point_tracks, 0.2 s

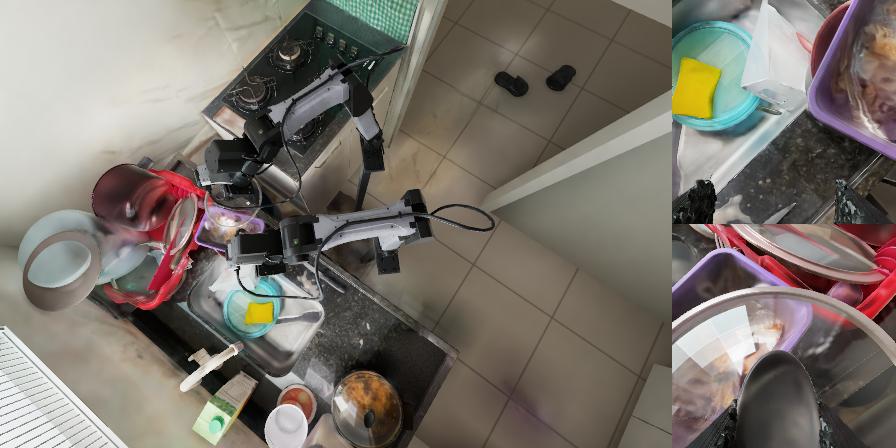R -313 -87 699, -64 41 65, -36 -91 22, 31. L -202 94 651, -53 28 80, -18 -96 22, 54. Camera 901, -2 -22 -98
0: (243.5, 170.7, 0.621)
1: (229.5, 201.7, 0.693)
2: (224.9, 186.2, 0.704)
10: (275.2, 250.6, 0.554)
11: (259.0, 245.6, 0.659)
12: (262.2, 273.2, 0.643)

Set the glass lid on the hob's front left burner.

0: (259.0, 140.0, 0.619)
1: (237.5, 164.5, 0.692)
2: (237.0, 158.3, 0.697)
10: (275.3, 250.5, 0.555)
11: (259.0, 245.5, 0.659)
12: (262.2, 273.3, 0.643)
